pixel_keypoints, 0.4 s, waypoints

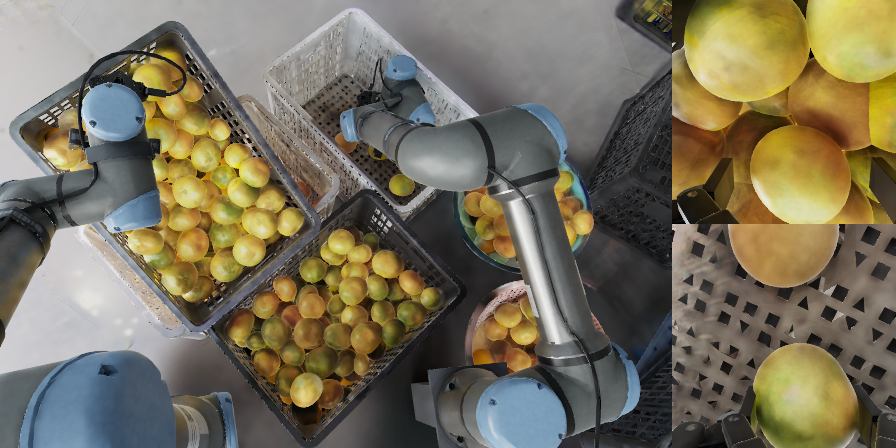R 138 -230 1419, -8 49 87, 35 -80 48, 63. L -416 -137 898, -41 3 91, 91 6 41, 87. Camera 1332, 6 -30 -95

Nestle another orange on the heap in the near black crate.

R553346501540405498551368504 L282374501294394486271390517
